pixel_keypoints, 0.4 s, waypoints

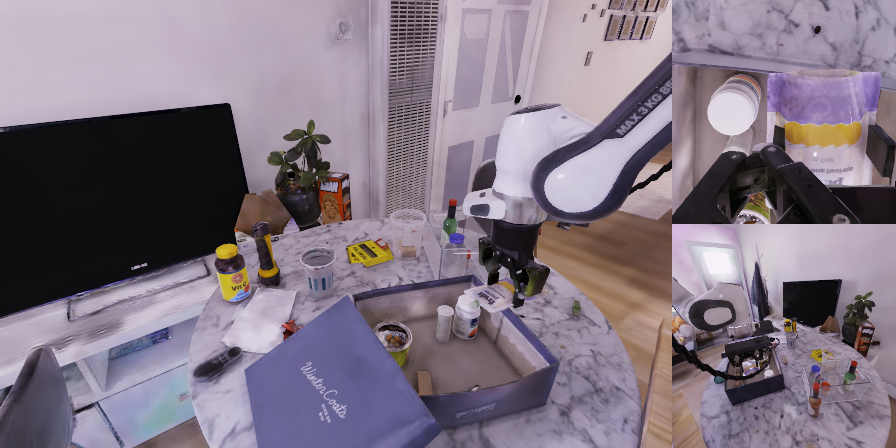R 330 136 632, 9 90 43, 32 38 -87, 60. Camera 600, -5 -89 -45

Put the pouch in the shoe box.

R656523444636599424656615483
